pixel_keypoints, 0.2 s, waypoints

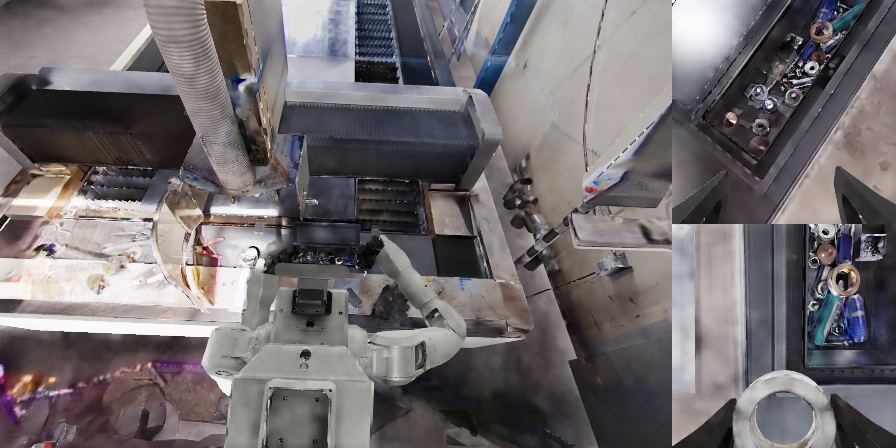R 119 194 1483, -34 51 79, 3 -83 55, 56. L -195 176 1425, 42 5 90, 54 79 -30, 64. Camera 1492, 3 -56 -83

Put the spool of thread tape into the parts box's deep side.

R524530541515550548516542532 L443562494464572493453547496
